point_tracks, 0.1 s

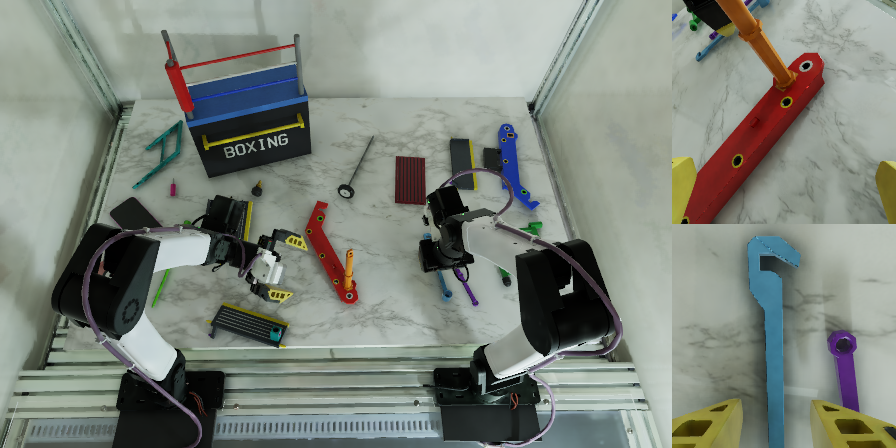R 228 84 1025, -1 31 95, 99 -15 6, 33. L -86 97 957, 89 31 35, -31 95 -5, 92. Camera 946, 1 -50 -87
0: (451.0, 247.4, 0.911)
1: (426.1, 263.5, 1.023)
2: (449.2, 259.8, 1.026)
10: (240.1, 254.1, 0.916)
11: (286.8, 295.8, 0.955)
12: (303.5, 244.9, 0.960)

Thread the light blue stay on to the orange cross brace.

0: (450.8, 247.0, 0.914)
1: (425.7, 263.0, 1.026)
2: (448.2, 259.5, 1.029)
10: (240.1, 254.2, 0.916)
11: (286.7, 296.0, 0.955)
12: (303.5, 244.8, 0.960)
